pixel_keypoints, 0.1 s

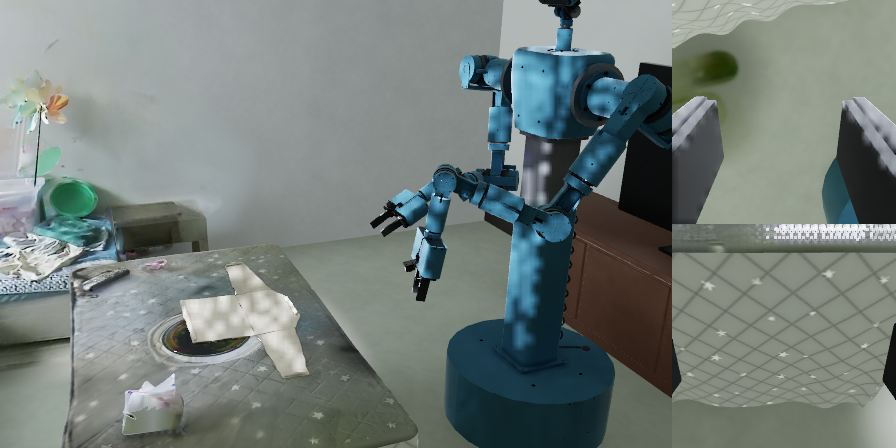R 141 12 2164, -81 58 -12, -36 -32 88, 72. L 214 175 1745, -17 93 32, -9 -34 94, 40. Base. Camera 877, 0 -94 -34

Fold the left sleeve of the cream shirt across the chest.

R573473500550513500538499500 L592538500580595498585608502 B510500502
